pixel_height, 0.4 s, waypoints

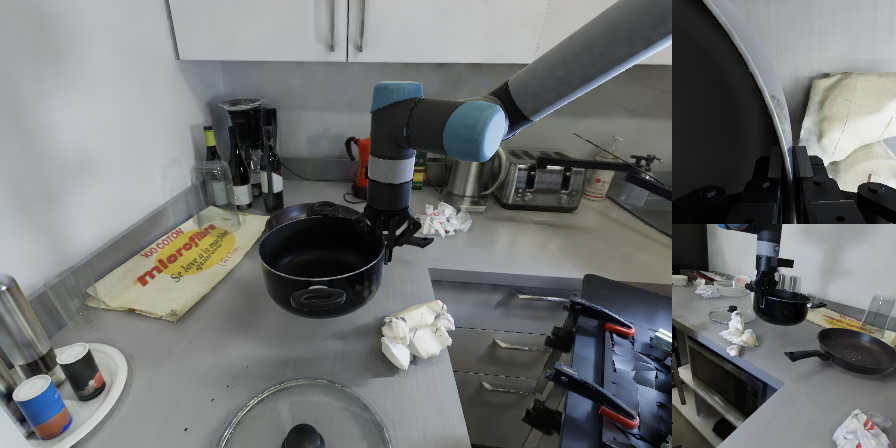R 95 334 529, 1 100 -1, 99 -1 -13, 4. Camera 504, 0 45 89, 100 -1 0

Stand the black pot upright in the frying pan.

R361221181501507501496
